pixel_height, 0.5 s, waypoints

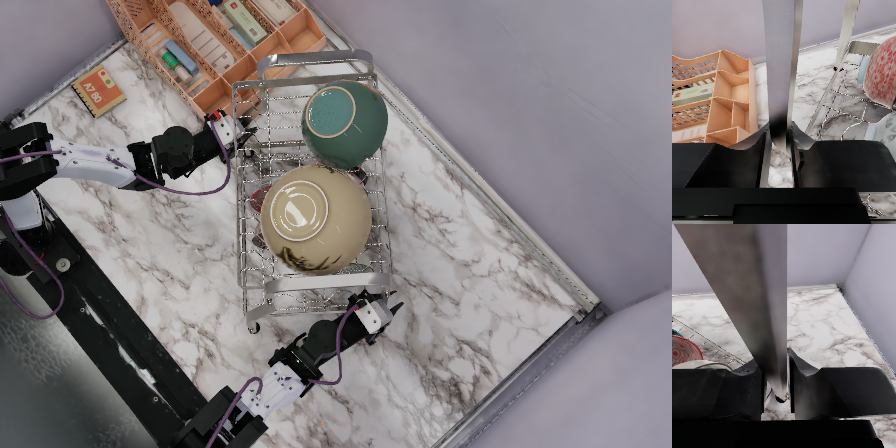R 105 1448 225, 83 12 54, 55 -3 -83, 20. L -180 1456 582, 80 18 57, 55 17 -82, 22. Camera 1592, 0 97 25, 100 0 0

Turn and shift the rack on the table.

R372310143502506502487 L260114142509501500490
